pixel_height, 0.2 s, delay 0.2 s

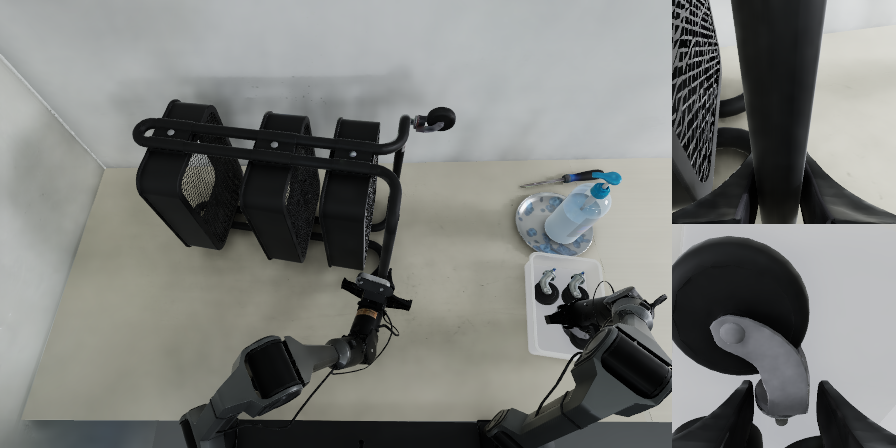R 517 1010 247, -5 98 17, -99 -3 -16, 39. L 78 952 345, 31 37 88, 94 2 -34, 23. Camera 1034, -4 89 45, 100 4 0

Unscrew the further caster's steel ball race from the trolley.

R569315043500499499501 L384273082500500500477
